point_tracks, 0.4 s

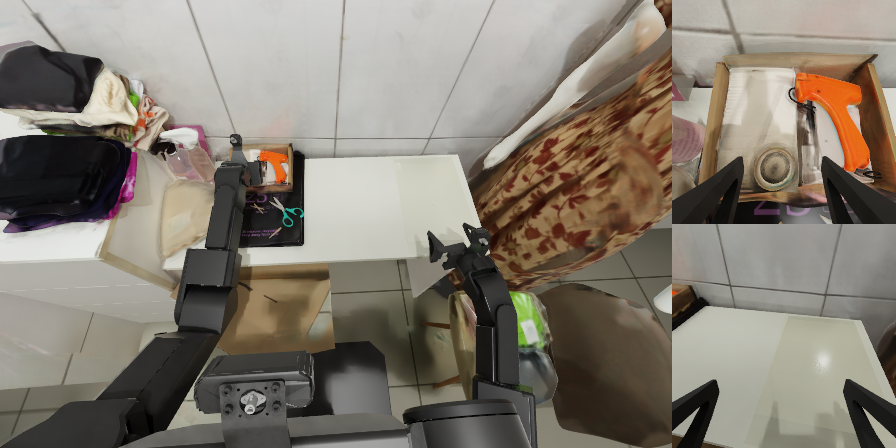R 294 19 726, -24 -73 64, 97 -20 13, 99. L -272 -167 861, -5 -31 95, 100 -4 4, 59. Camera 816, 2 -45 -89
0: (473.8, 269.3, 0.648)
1: (427.1, 235.9, 0.718)
2: (468.8, 226.5, 0.733)
10: (237.4, 175.5, 0.746)
11: (261.6, 169.8, 0.862)
12: (235.7, 170.6, 0.859)

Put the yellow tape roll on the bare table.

0: (473.8, 269.3, 0.648)
1: (427.2, 235.9, 0.718)
2: (468.8, 226.5, 0.733)
10: (238.4, 180.0, 0.778)
11: (261.4, 173.9, 0.894)
12: (236.3, 174.5, 0.890)
